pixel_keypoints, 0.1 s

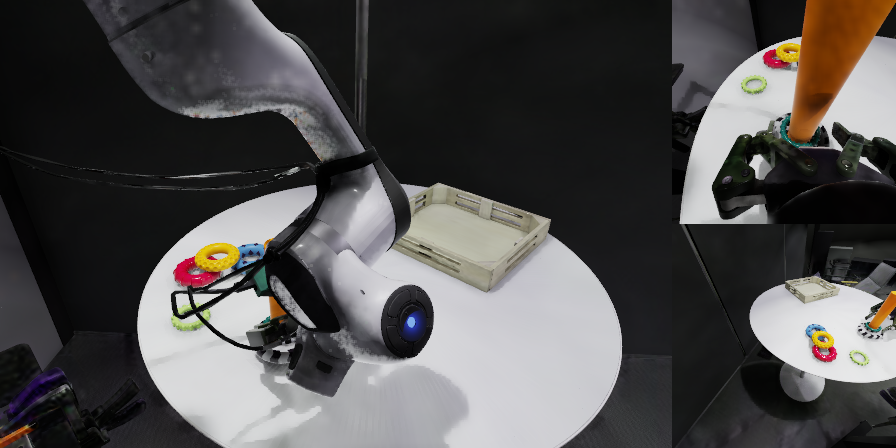R -85 154 712, -46 18 87, 83 -28 49, 88. Camera 528, -1 -87 -48

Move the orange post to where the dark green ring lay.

R478642498417660498476623498
